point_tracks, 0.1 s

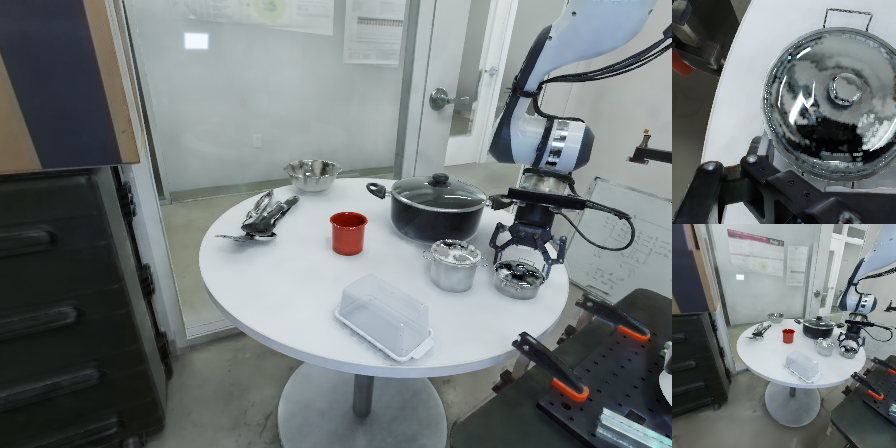R 395 112 771, -29 96 -6, -85 -23 47, 80. Camera 449, 2 -90 -44
0: (532.6, 222.7, 0.778)
1: (544.5, 282.8, 0.747)
2: (493.8, 269.0, 0.794)

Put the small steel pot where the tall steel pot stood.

0: (530.4, 224.1, 0.775)
1: (537.9, 283.6, 0.749)
2: (493.5, 270.7, 0.790)
